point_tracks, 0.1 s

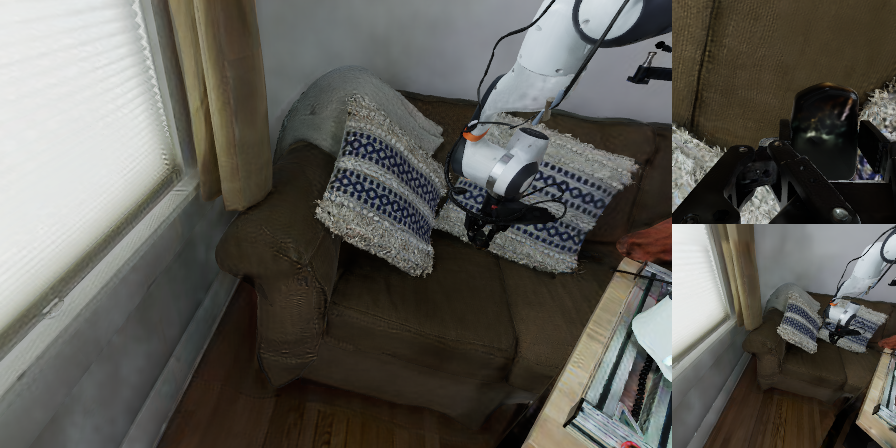R 430 42 1028, -8 74 67, -99 1 -13, 51. Camera 932, 6 -80 -60
0: (496.0, 207.0, 0.948)
1: (491.2, 237.9, 1.033)
2: (469.0, 238.1, 1.024)

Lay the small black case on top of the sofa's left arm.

0: (481.1, 192.8, 0.905)
1: (470.2, 225.5, 0.989)
2: (460.4, 225.8, 0.985)
